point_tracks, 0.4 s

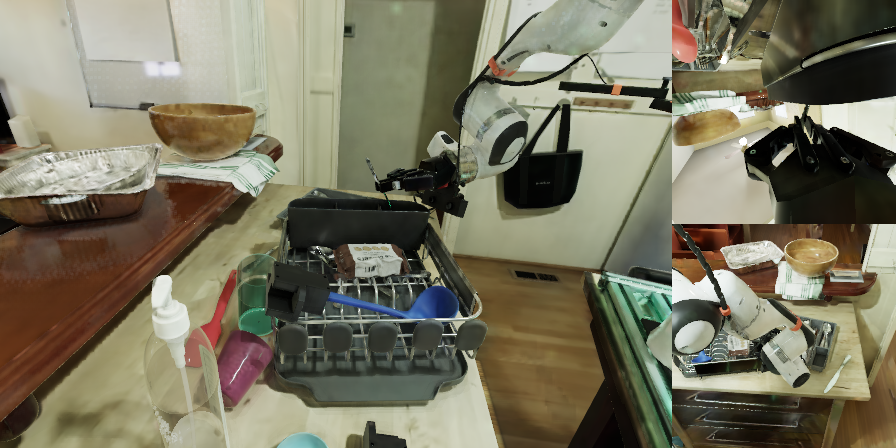R 101 -81 742, -91 26 -31, 38 27 -88, 13. Camera 452, 4 -89 -45
0: (430.0, 173.9, 0.779)
1: (379.7, 184.9, 0.756)
2: (387.4, 187.6, 0.727)

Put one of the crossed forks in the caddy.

0: (431.4, 177.8, 0.787)
1: (379.5, 188.2, 0.773)
2: (392.9, 193.0, 0.724)
